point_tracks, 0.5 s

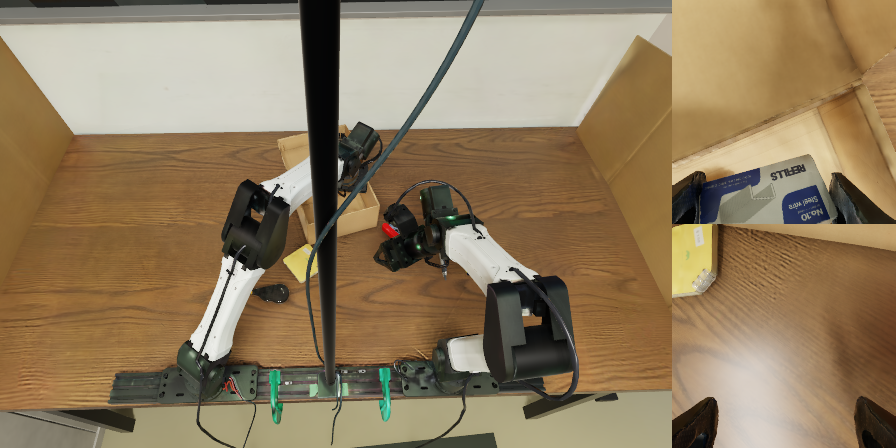R 122 66 927, -51 23 83, 76 -33 56, 65. L 26 -109 1051, 3 7 100, 100 9 -3, 58. Camera 907, 1 -55 -83
0: (424.6, 242.7, 0.827)
1: (375.6, 259.5, 0.903)
2: (400.8, 246.0, 0.950)
10: (345.9, 173.5, 0.932)
11: (360.9, 183.7, 1.050)
12: (331.3, 181.1, 1.053)

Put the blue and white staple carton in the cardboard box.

0: (443.0, 219.5, 0.837)
1: (399.5, 241.6, 0.926)
2: (422.7, 221.9, 0.964)
10: (346.0, 185.9, 0.973)
11: (358.6, 196.1, 1.091)
12: (332.2, 193.5, 1.093)
